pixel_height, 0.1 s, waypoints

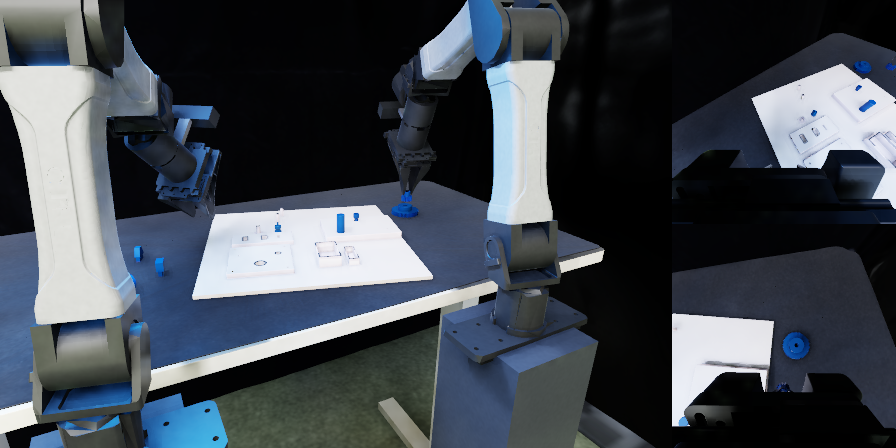R 149 260 910, -11 88 46, 97 0 23, 12. L -243 258 754, 23 65 72, 95 1 -31, 37. Camera 344, 0 35 94, 100 1 0

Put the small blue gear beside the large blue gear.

R413193076503500501488 L210215077490487500499
